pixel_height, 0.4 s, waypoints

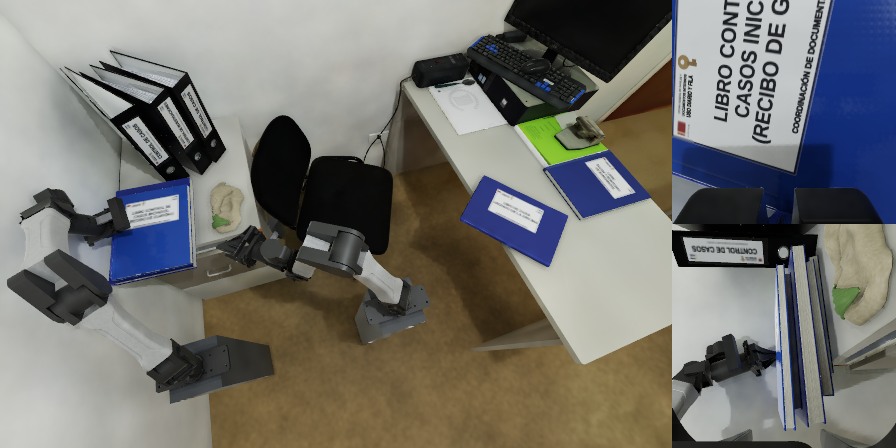R -338 825 293, -90 9 42, 8 100 -3, 59. L -722 845 355, 5 95 31, 39 26 -88, 0. Camera 906, 0 91 42, 100 0 0

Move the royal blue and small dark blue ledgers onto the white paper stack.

R225252081500500500501 L129236055501502480500
